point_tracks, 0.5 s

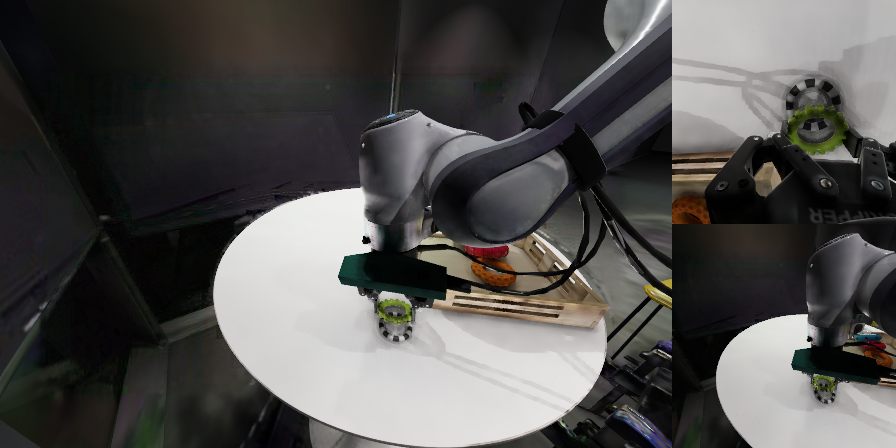R 113 170 449, 12 88 45, -93 -6 37, 65. Camera 381, -4 -88 -48
0: (394.1, 261.7, 0.395)
1: (418.0, 316.9, 0.433)
2: (373.0, 307.9, 0.465)

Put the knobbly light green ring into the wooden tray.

0: (395.9, 242.8, 0.377)
1: (408.9, 300.2, 0.423)
2: (384.0, 295.5, 0.440)
